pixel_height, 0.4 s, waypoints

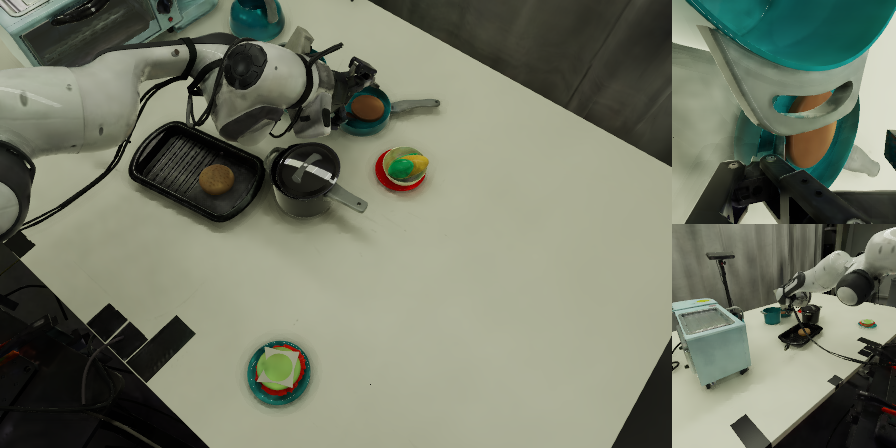R 46 804 679, 53 73 43, 56 -68 47, 73. Camera 845, -1 89 45, 100 1 0

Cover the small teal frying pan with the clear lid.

R361101048500500500499
